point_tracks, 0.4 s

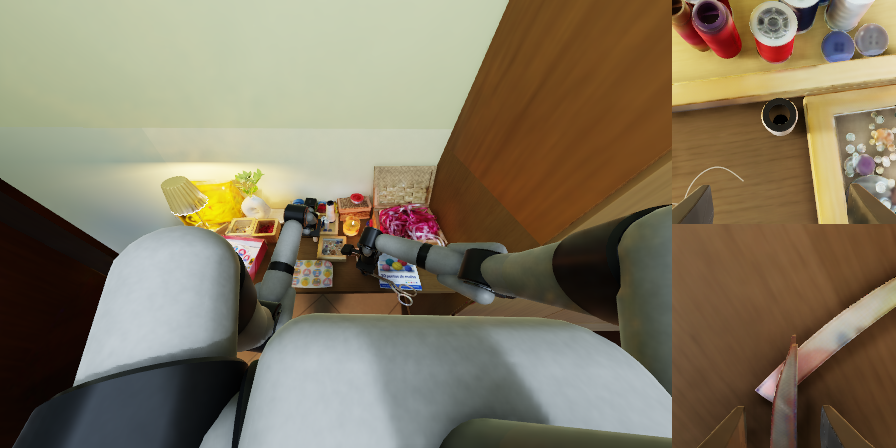R 122 191 770, -1 69 72, 46 -64 62, 27. L -101 26 781, 8 21 97, 99 11 -10, 49. Base. Camera 706, 1 -69 -73
0: (369.8, 253.8, 0.683)
1: (363.7, 275.4, 0.755)
2: (367.8, 266.2, 0.784)
10: (304.8, 224.3, 0.664)
11: (319.9, 231.2, 0.777)
12: (303.6, 229.3, 0.785)
base: (0.000, 0.000, 0.000)

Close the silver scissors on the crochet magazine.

0: (369.3, 252.9, 0.678)
1: (362.7, 275.5, 0.748)
2: (367.6, 264.7, 0.782)
10: (304.8, 224.2, 0.664)
11: (319.9, 231.2, 0.778)
12: (303.5, 229.2, 0.785)
